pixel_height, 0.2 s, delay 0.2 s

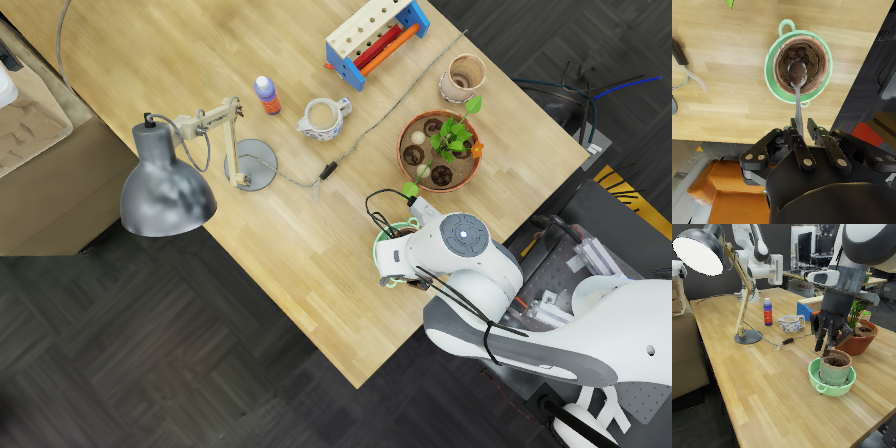R 131 888 -28, -16 97 -19, 75 0 -66, 26. Camera 1051, 0 100 9, 100 0 0

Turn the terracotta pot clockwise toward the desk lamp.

R394262196500499499499
